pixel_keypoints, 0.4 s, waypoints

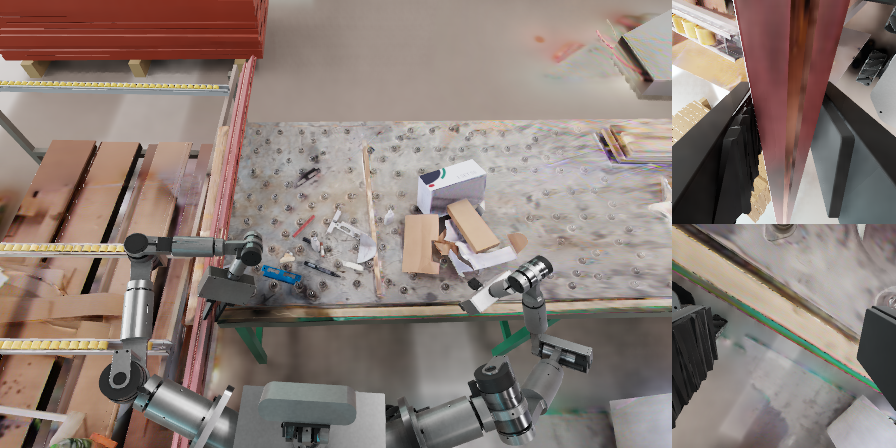R 422 230 1187, -2 31 95, 82 -53 20, 72. L -373 272 1154, -51 77 39, 82 29 50, 23. Camera 1238, 2 -53 -85

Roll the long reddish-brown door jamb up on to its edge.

R651603500 L375589483373634488361632496
